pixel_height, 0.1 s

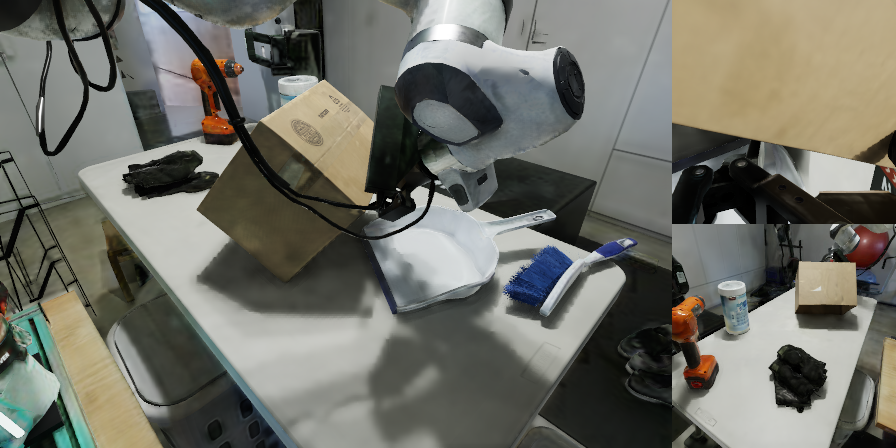R 56 296 592, -48 60 64, 17 -65 74, 89. Camera 438, -2 54 84, 100 3 0

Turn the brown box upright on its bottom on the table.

R380194123494502508500
